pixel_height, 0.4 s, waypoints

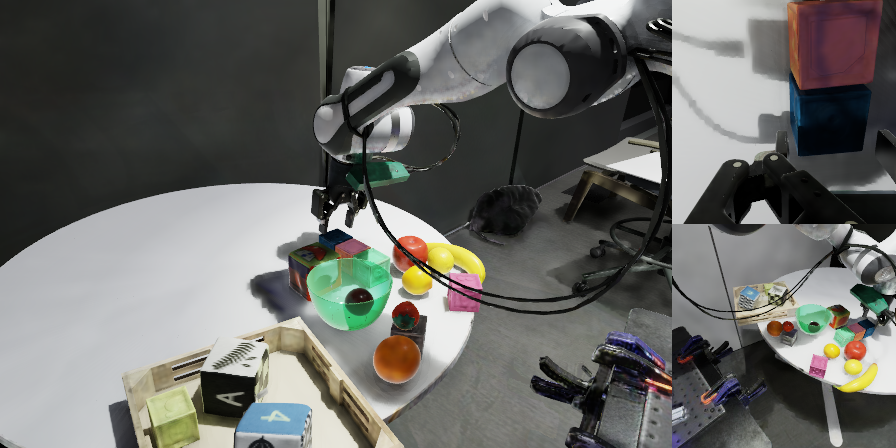R 0 495 1002, -16 98 7, -80 -9 -60, 68. Camera 566, 0 44 90, 100 0 0

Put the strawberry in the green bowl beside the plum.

R349199169495520495499
